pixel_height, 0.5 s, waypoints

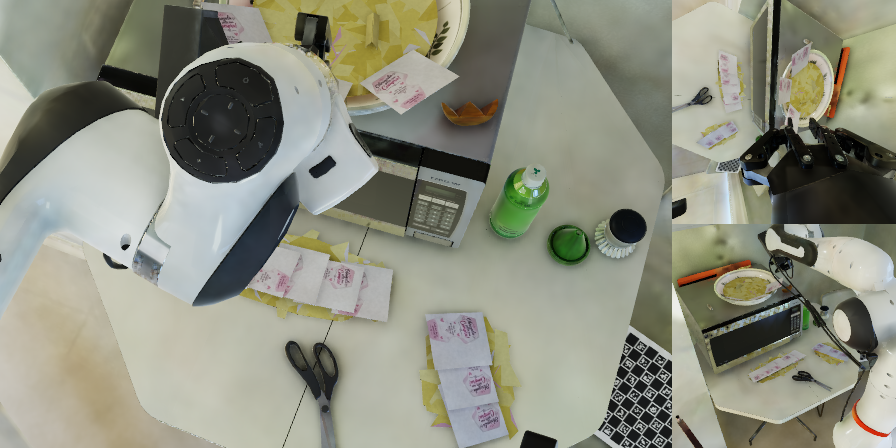R -30 667 383, 11 83 54, 16 -55 82, 36. Camera 1218, -2 94 34, 100 2 0

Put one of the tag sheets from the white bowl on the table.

R323078545504511499499
